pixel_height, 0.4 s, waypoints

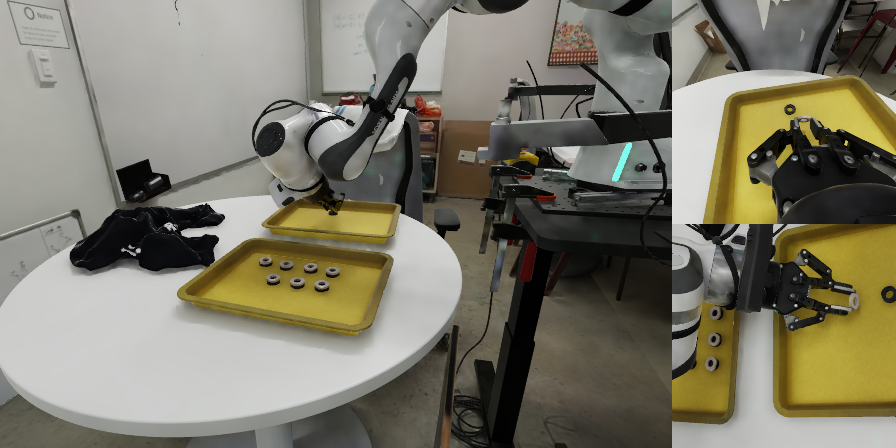R -15 298 911, 32 63 71, 90 2 -43, 23. Camera 342, 0 36 93, 100 1 0

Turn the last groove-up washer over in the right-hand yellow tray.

R331213029515498490477
